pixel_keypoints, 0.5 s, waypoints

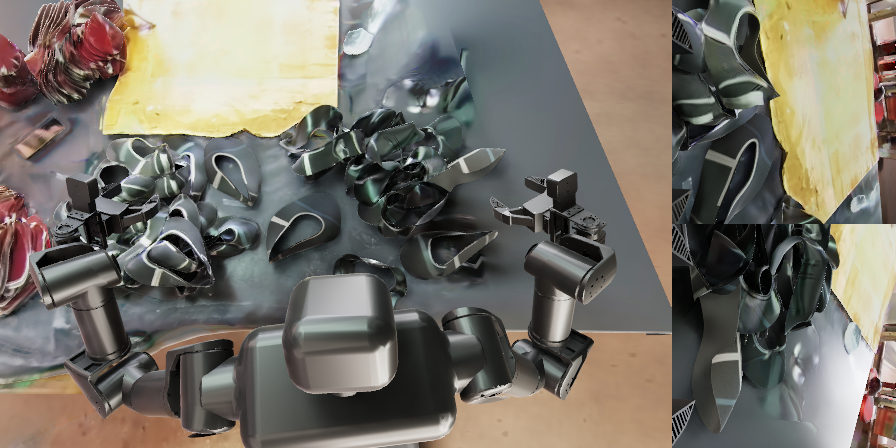R 406 -84 967, -38 -48 79, 87 -48 13, 94. L -474 -84 985, 23 -54 81, 96 26 -10, 94. Camera 1109, -2 -34 -94

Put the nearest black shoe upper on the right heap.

R685477494634465496649441491
